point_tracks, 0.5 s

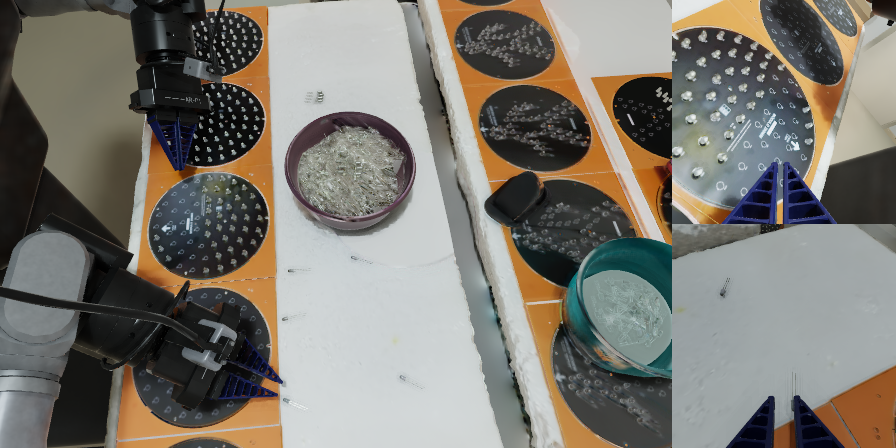R -78 202 569, 82 48 31, -34 84 -42, 14. L -241 -92 700, 15 99 -1, -64 9 -76, 6. Camera 643, 0 -45 -89
0: (184.6, 347.6, 0.531)
1: (278.5, 372.6, 0.576)
2: (267.6, 400.0, 0.561)
10: (167.7, 86.8, 0.701)
11: (171.4, 163.9, 0.690)
12: (186.9, 164.0, 0.710)

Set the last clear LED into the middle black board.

0: (186.4, 353.8, 0.555)
1: (278.0, 380.9, 0.590)
2: (266.7, 406.9, 0.576)
10: (167.8, 86.8, 0.701)
11: (171.6, 163.8, 0.690)
12: (187.0, 163.9, 0.710)
